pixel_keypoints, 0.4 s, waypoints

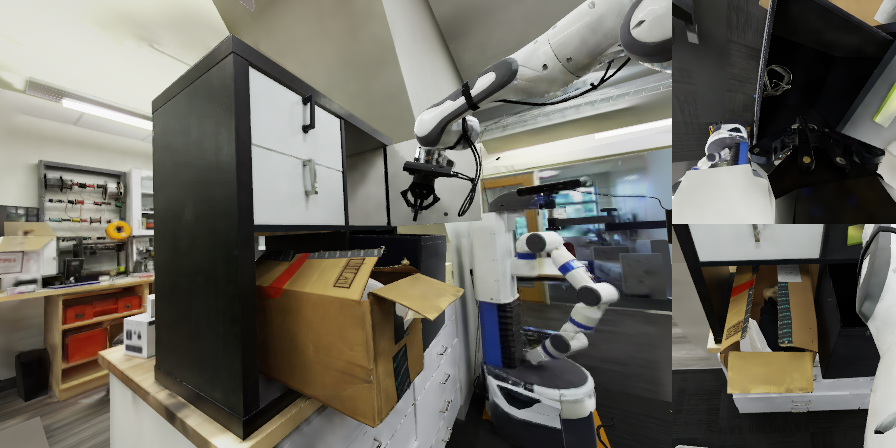R 265 -22 862, -13 96 26, -91 -22 35, 1. Camera 356, -5 -100 6

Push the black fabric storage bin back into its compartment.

R619429392607487415604486404
